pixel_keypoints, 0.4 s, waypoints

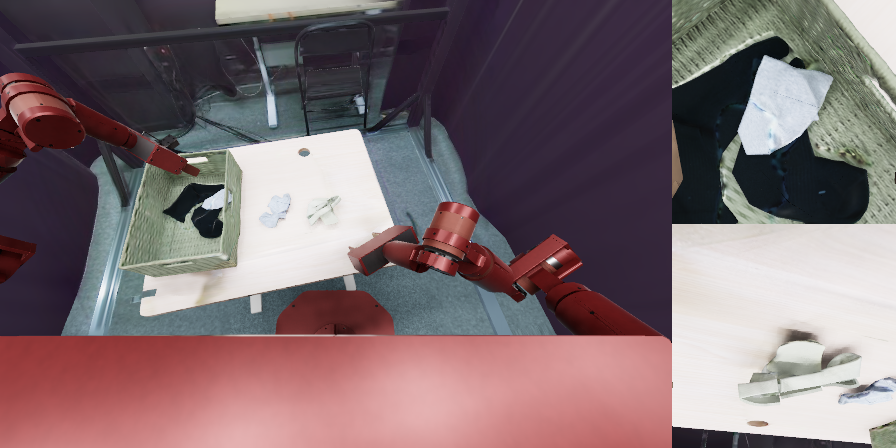R 77 53 618, -27 -2 96, -85 47 -23, 69. L -411 -158 621, 18 13 98, 86 47 -22, 63. Base. Head 0 64. Camera 701, 0 -43 -90

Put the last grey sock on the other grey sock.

R549538500540518499515541502 L324391620368434592353416596 B500500500 E500500
